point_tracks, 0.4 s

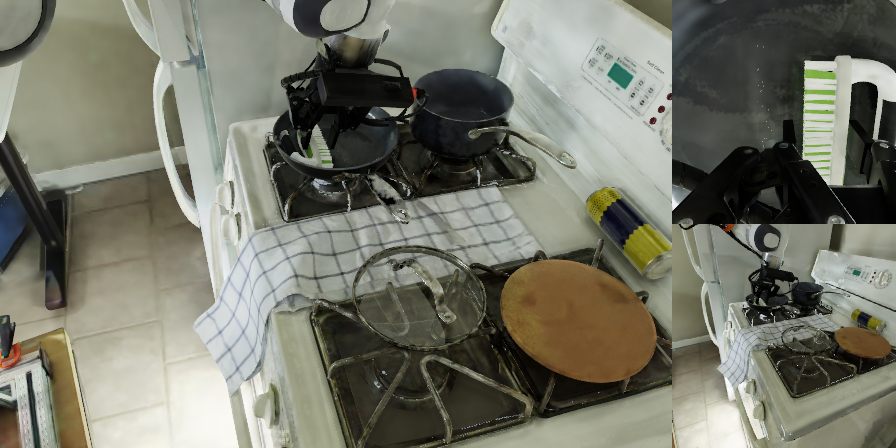R -29 -136 920, -24 66 71, -93 5 -36, 43. Camera 603, 0 -73 -69
0: (336.1, 79.3, 0.834)
1: (336.2, 141.1, 0.931)
2: (300.3, 141.1, 0.908)

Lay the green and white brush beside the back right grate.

0: (332.7, 83.0, 0.836)
1: (334.2, 143.6, 0.933)
2: (298.8, 144.5, 0.911)
